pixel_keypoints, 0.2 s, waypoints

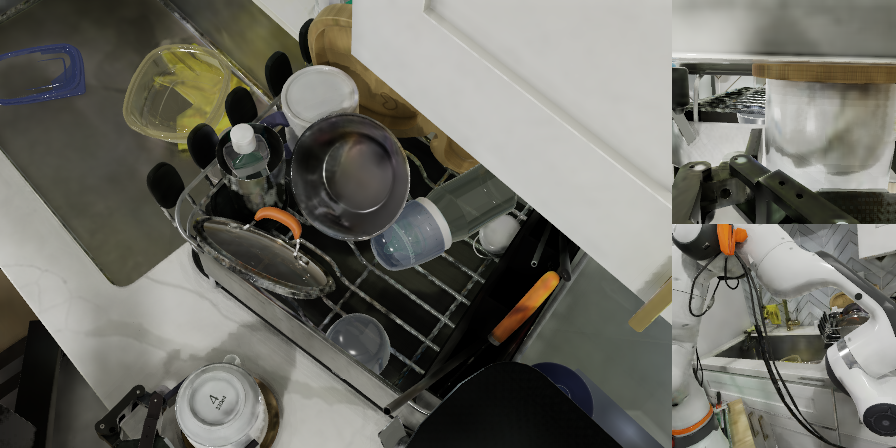R -107 181 723, 71 -55 44, -70 -63 33, 87. Camera 780, 0 -46 -89

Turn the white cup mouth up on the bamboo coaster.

R295885518431831502355712502
